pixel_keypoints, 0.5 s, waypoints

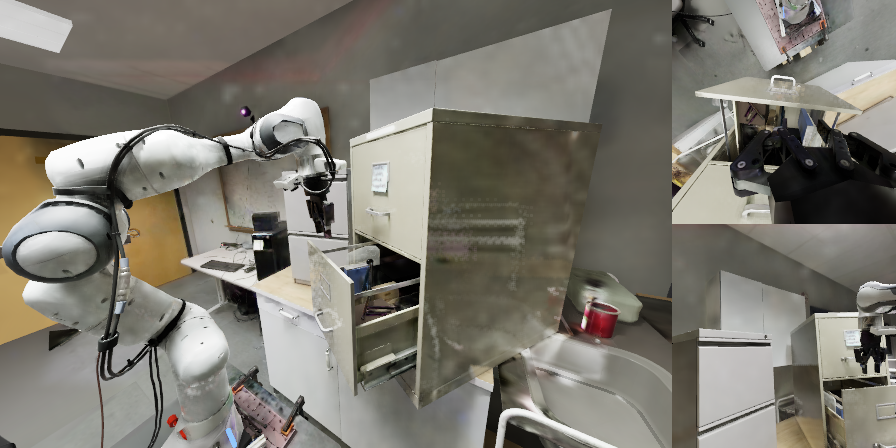R -37 24 627, 14 95 28, -47 -19 86, 55. Camera 651, -5 -97 -23

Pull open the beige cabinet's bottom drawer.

R490452487502517490494509483
